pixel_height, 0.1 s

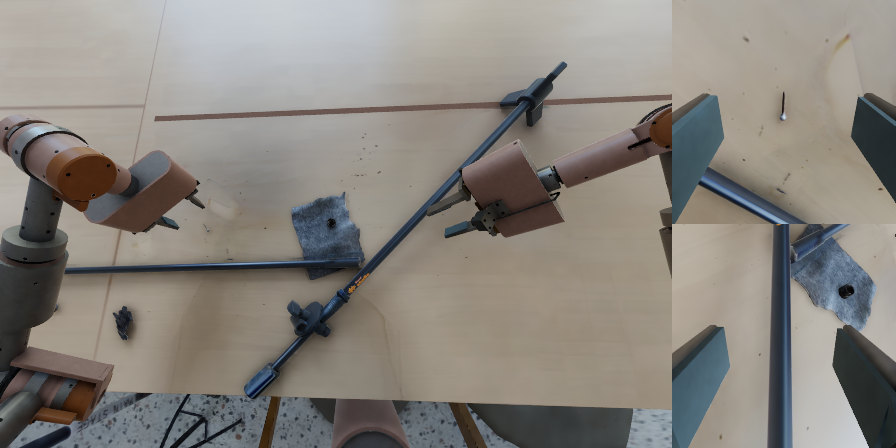R 175 496 123, -69 70 -19, -65 -47 60, 50. L -336 541 155, -1 100 0, 75 1 67, 60. Camera 613, -4 97 23, 100 4 0

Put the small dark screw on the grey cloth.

R443221117500500500499 L187214071500501499501
